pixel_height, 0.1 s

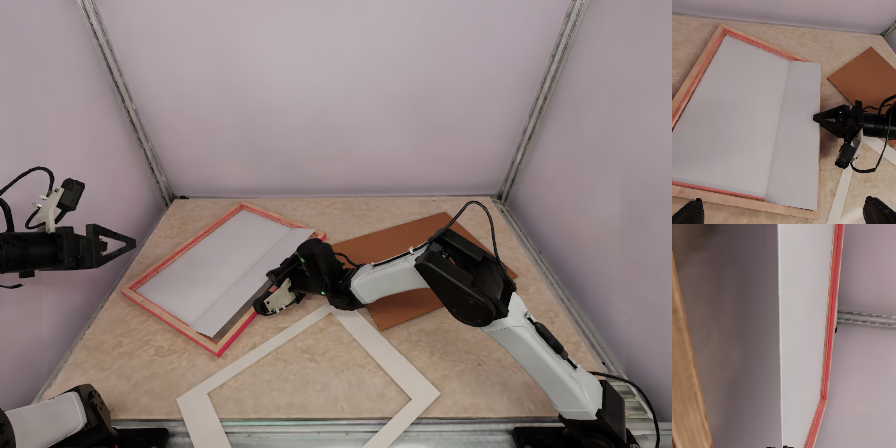R -163 606 536, -80 37 47, -32 -93 19, 2. L -398 390 417, 49 54 68, 87 -37 -33, 90. Camera 649, 0 64 77, 100 1 0

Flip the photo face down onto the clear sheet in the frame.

R269273047499500498511 L112245259500500500501
